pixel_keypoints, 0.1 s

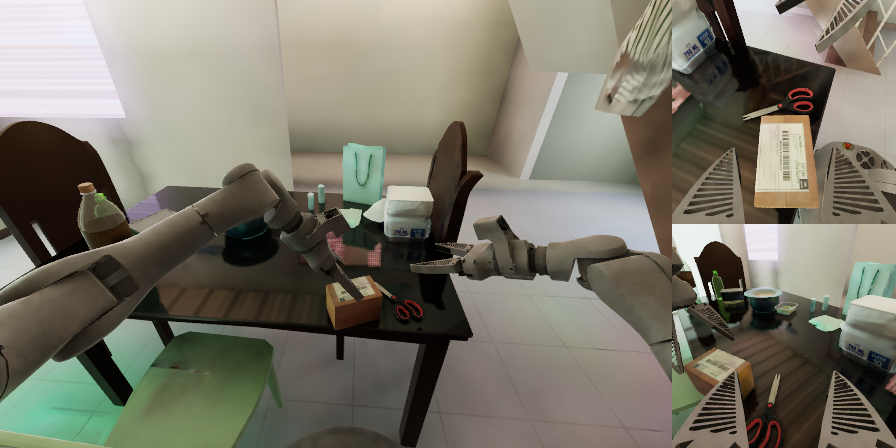R 245 88 726, -63 7 78, 71 -36 60, 119. L 37 148 720, 54 63 56, 30 48 -82, 119. Base. Camera 623, 0 -86 -51

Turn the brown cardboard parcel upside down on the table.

R636551500 L490546504525611504507560503
